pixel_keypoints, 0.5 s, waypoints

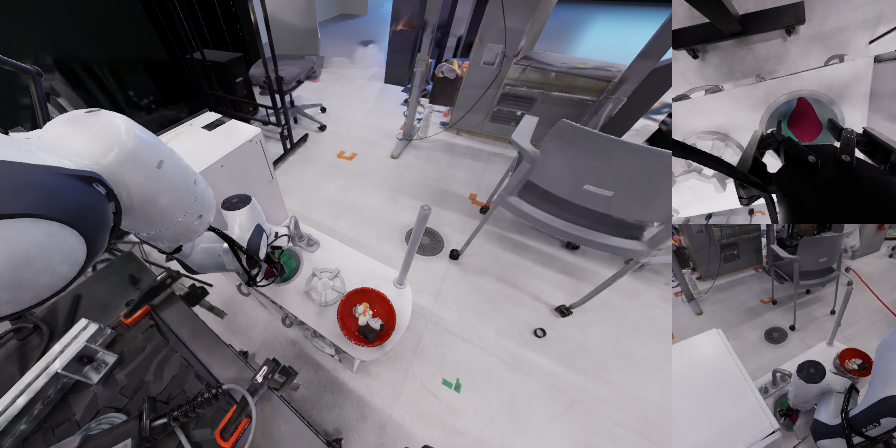R -217 153 803, 3 60 80, -72 -54 44, 79. Camera 719, -5 -63 -77

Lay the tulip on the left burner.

R429539505449580501431551509
